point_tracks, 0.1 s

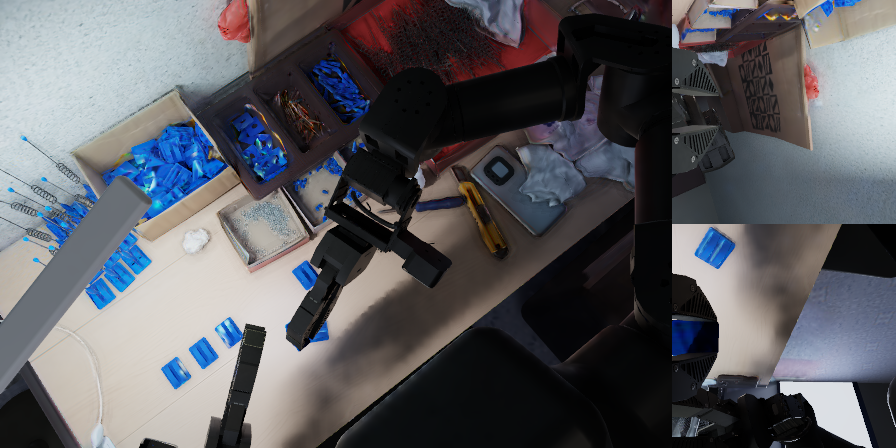R -47 155 798, -41 81 43, -43 24 -87, 30. L -108 148 735, 24 -97 6, 17 -2 -99, 29. Camera 943, 0 -23 -97
0: (337.6, 267.9, 0.746)
1: (311.4, 325.8, 0.820)
2: (294.4, 340.1, 0.776)
10: (231.0, 426.9, 0.727)
11: (254.2, 339.8, 0.711)
12: (253.4, 333.2, 0.759)

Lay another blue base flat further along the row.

0: (335.2, 249.4, 0.751)
1: (301.4, 317.7, 0.801)
2: (292.0, 328.1, 0.758)
10: (231.0, 426.8, 0.727)
11: (254.1, 339.8, 0.710)
12: (253.3, 333.1, 0.760)
